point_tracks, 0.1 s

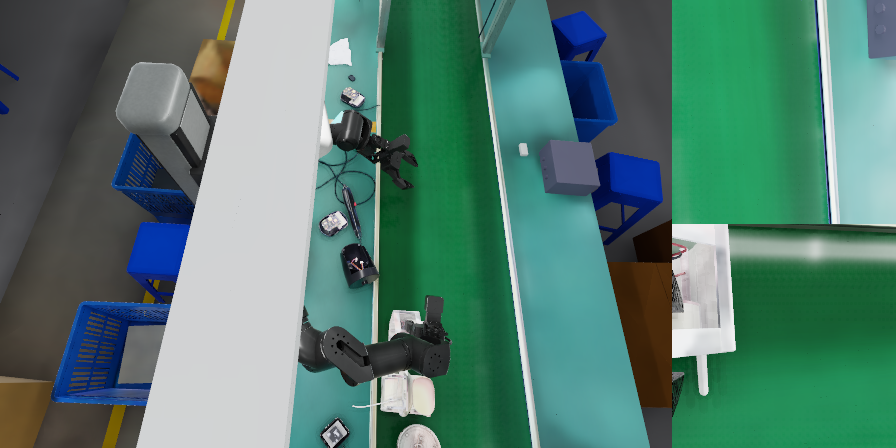R 274 334 1218, 4 2 100, 99 10 -4, 37. L 314 -180 1413, 79 40 46, -23 89 -39, 92. Camera 1368, 0 -39 -92
0: (425.0, 333.6, 1.099)
1: (409.2, 322.6, 1.220)
2: (426.3, 324.5, 1.217)
10: (394.7, 163.1, 1.358)
11: (414.7, 190.3, 1.392)
12: (418.8, 165.9, 1.435)

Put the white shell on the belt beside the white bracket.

0: (427.3, 336.0, 1.071)
1: (410.8, 324.5, 1.192)
2: (428.5, 326.4, 1.190)
